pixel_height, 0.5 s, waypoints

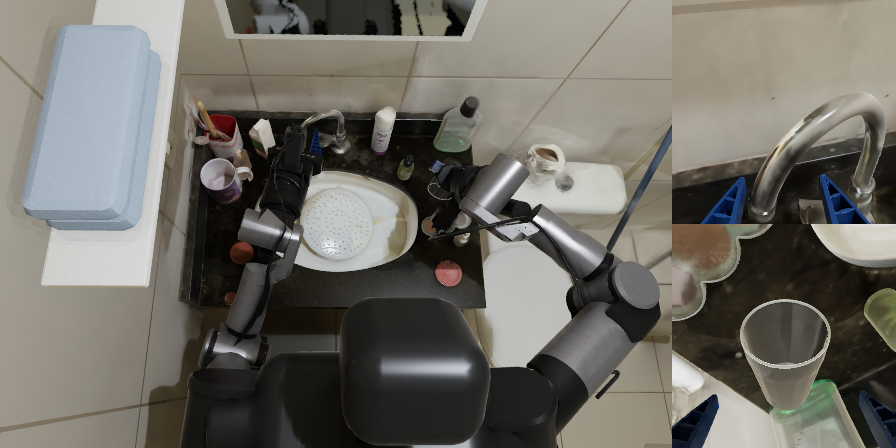R 290 1005 433, 1 90 44, -87 -21 45, 88. L -56 953 526, 19 22 96, 98 0 -20, 43. Camera 1097, 1 95 31, 100 -2 0

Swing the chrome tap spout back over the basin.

R448180045499501500499 L323149143500511500501
